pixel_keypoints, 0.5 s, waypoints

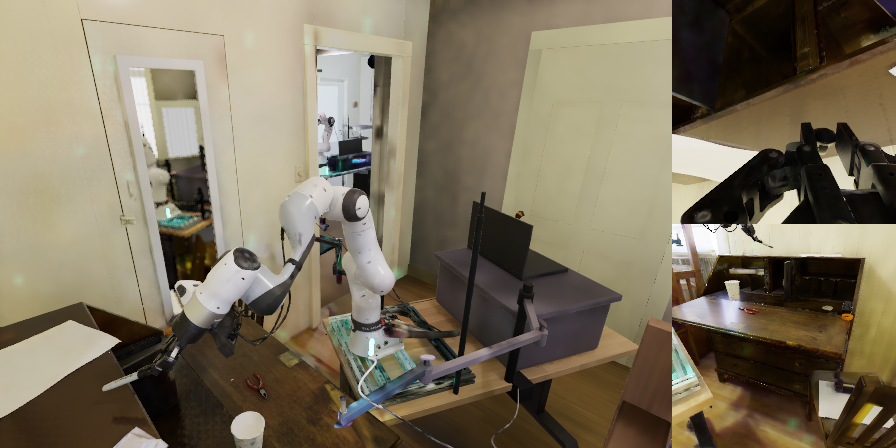R -416 330 831, -65 74 16, 16 34 -93, 22. Camera 940, 0 -94 -34

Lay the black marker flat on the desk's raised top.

R324690513285733476282742501
